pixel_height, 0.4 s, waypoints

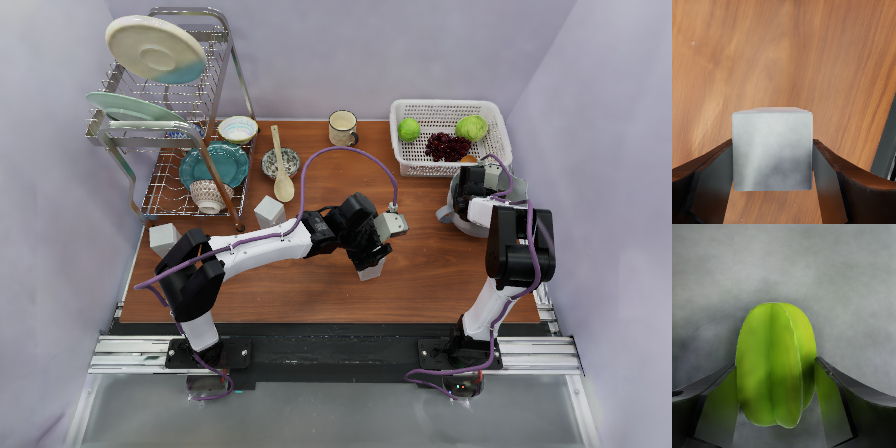R 442 923 544, 64 63 44, 75 -39 -54, 55. L 96 841 387, 66 72 20, 29 1 -96, 57. Camera 965, 1 88 48, 100 -1 0

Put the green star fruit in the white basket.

R486205076497499504460 L374243163501501498460
